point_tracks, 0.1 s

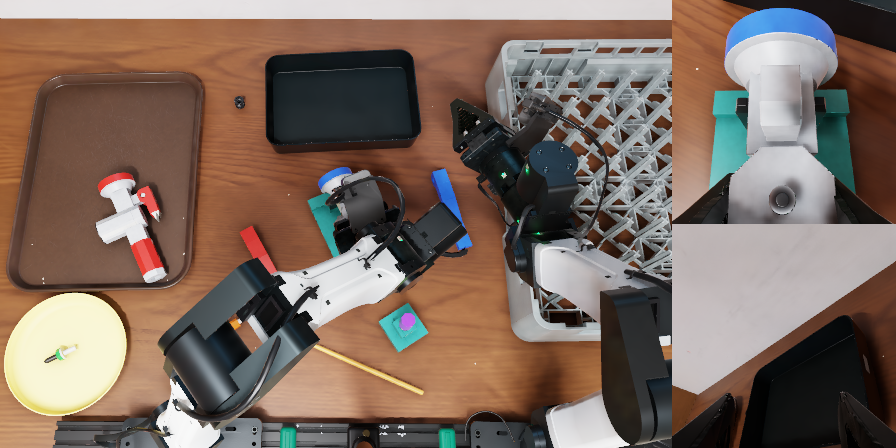R 188 -160 816, -39 -79 47, 63 14 76, 48. L 29 -11 888, -29 -38 88, 91 -39 13, 36. Camera 898, 0 -34 -94
0: (510.3, 175.5, 0.759)
1: (455.0, 106.2, 0.790)
2: (476.2, 120.0, 0.842)
10: (381.5, 248.9, 0.782)
11: (370.4, 209.8, 0.891)
12: (337.9, 223.7, 0.884)

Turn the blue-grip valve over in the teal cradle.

0: (515.3, 173.9, 0.747)
1: (452.7, 107.7, 0.782)
2: (481.2, 123.5, 0.839)
10: (381.5, 249.0, 0.783)
11: (378.7, 206.3, 0.894)
12: (329.4, 227.5, 0.883)
